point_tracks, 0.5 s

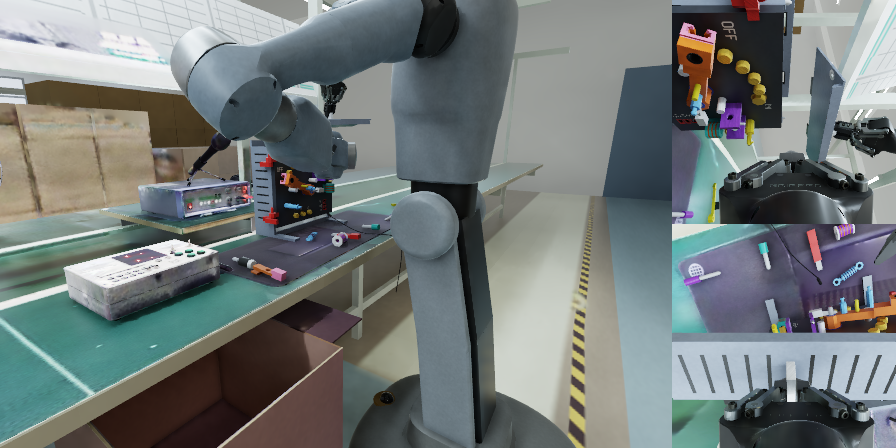R -27 -354 1183, -18 86 48, -74 20 -64, 10. L -22 -230 1033, -1 -28 96, 2 -96 -28, 0. Camera 309, 0 -97 -24
0: (334.5, 81.0, 1.126)
1: (331.4, 118.6, 1.193)
2: (324.6, 118.7, 1.173)
10: (328.2, 149.1, 0.918)
11: (328.6, 142.3, 1.031)
12: (328.5, 149.3, 1.036)

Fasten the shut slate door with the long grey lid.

0: (319.6, 87.9, 1.103)
1: (313.3, 125.8, 1.161)
2: (309.2, 125.7, 1.146)
10: (328.2, 149.1, 0.918)
11: (328.6, 142.3, 1.031)
12: (328.5, 149.2, 1.036)
